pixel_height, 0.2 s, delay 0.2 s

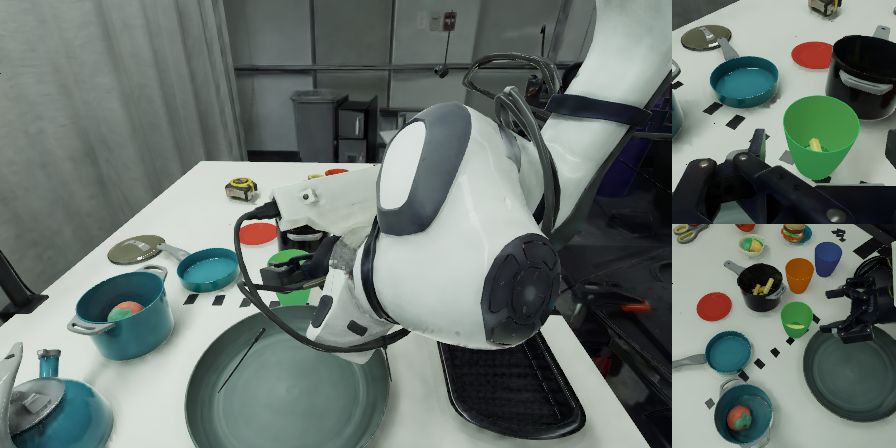R -53 296 417, -48 46 75, 85 2 53, 87. Camera 420, 0 49 87, 100 1 0

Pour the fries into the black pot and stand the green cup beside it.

R305260122500502498501
